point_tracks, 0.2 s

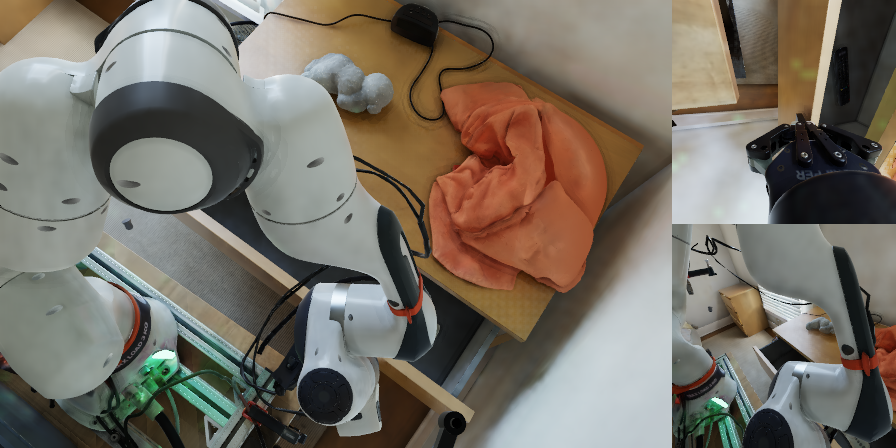R 57 244 969, 20 10 97, 55 -83 -3, 0. Camera 938, 0 -33 -94
0: (356.6, 367.7, 0.852)
1: (364.2, 361.5, 0.969)
2: (370.2, 352.5, 0.969)

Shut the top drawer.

0: (376.5, 341.3, 0.878)
1: (388.6, 324.8, 0.994)
2: (394.3, 316.6, 0.989)
